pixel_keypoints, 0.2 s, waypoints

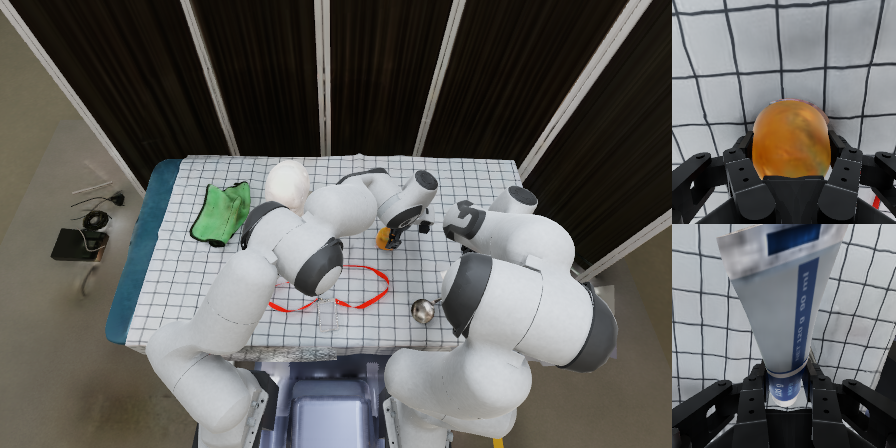R 383 126 1151, -13 59 80, 12 81 -57, 28. L 179 43 1309, -19 49 85, -8 86 -51, 59. Camera 1184, 0 -50 -86

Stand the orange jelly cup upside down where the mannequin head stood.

R645527499628555493630565507 L559486482548522491548506476
